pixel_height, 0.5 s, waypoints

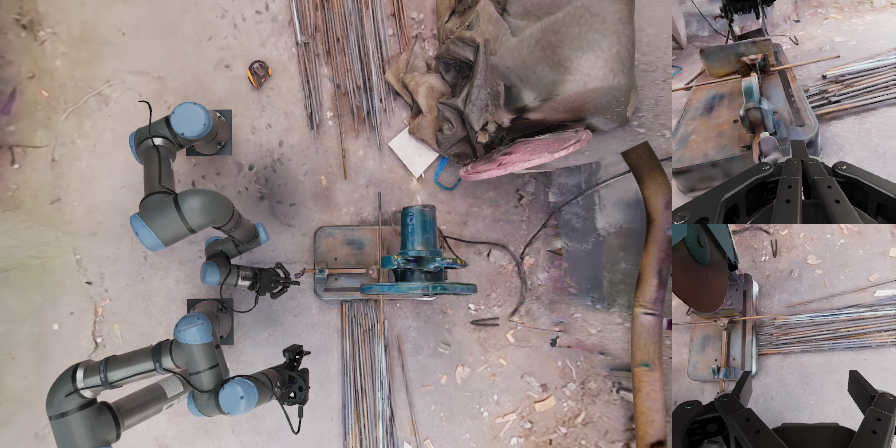R -124 1464 -368, 45 89 -2, -2 -1 -100, 87. L -196 1841 -169, 87 48 -14, -16 0 -99, 0. Camera 2009, -3 100 2, 100 3 0

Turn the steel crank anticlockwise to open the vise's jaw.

L293283179500500500499
